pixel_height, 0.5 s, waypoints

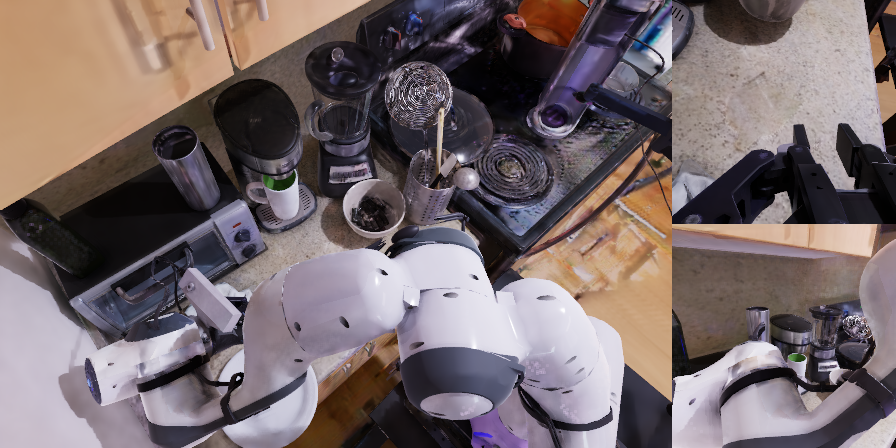R -138 858 247, 61 63 49, 72 -17 -67, 28. Camera 1006, 0 89 46, 100 0 0

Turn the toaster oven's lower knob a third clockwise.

R271293156499431462501
